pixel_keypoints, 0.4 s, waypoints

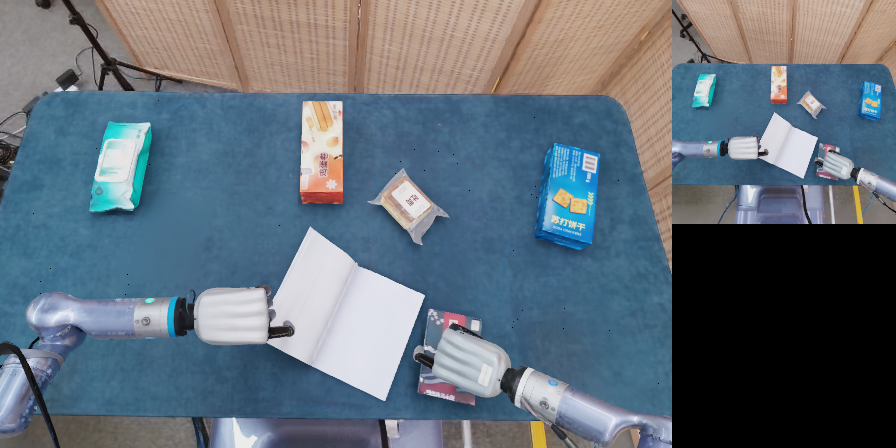R 205 232 760, 2 38 93, -98 -19 9, 95, tips -34 69 136, -44 151 145, -40 75 88, -58 70 83, -71 71 70. L -102 166 714, 40 38 83, 91 -5 -41, 34, tips 3 92 120, 20 126 147, 25 77 92, 37 78 76, 51 81 62. Camera 843, 0 -37 -93

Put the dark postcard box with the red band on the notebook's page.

R568650517580679514537652515t500500500 L395626500452650501426648499t500500500i500500500
